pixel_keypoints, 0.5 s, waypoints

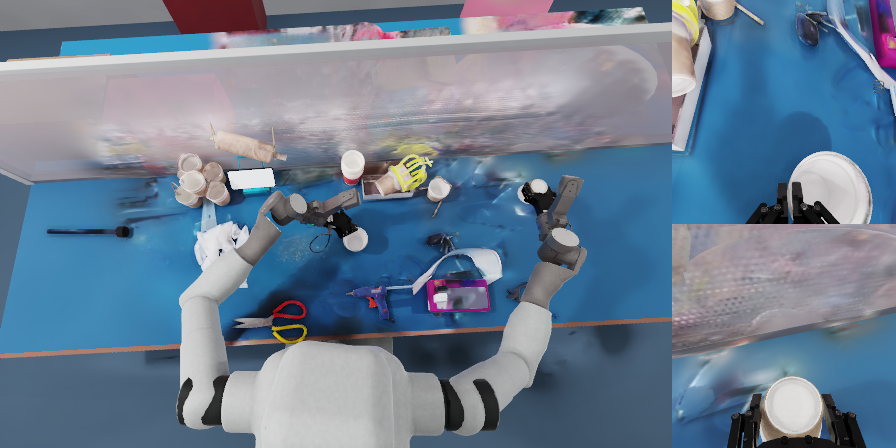R 631 -112 1065, 20 -67 71, 98 20 -8, 56. L 59 13 1082, 72 23 66, 13 88 -45, 4. Camera 1119, -2 -28 -96

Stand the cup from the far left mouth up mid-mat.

R709484500693446499705448502 L491495508519510510518504506
